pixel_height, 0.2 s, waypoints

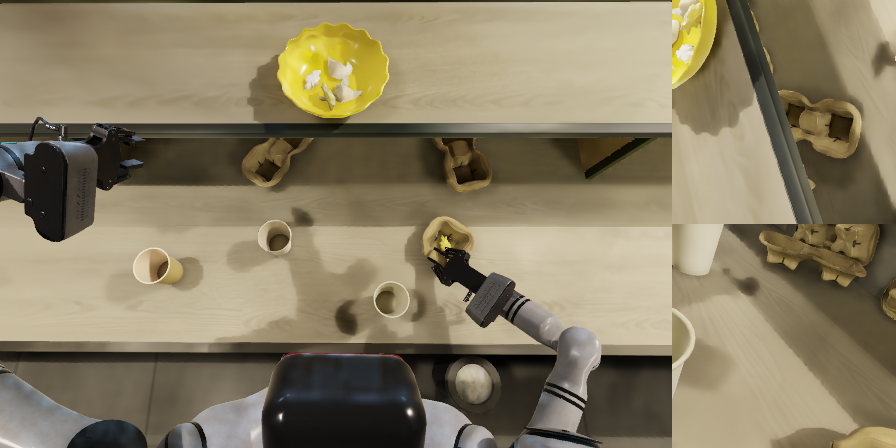R 228 823 171, -55 56 62, 54 -33 78, 20. L -308 482 258, 22 81 55, -31 59 -75, 31. Camera 858, -1 96 29, 100 1 0

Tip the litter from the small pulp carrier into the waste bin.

R437256035500500500496 L133153375500500500501
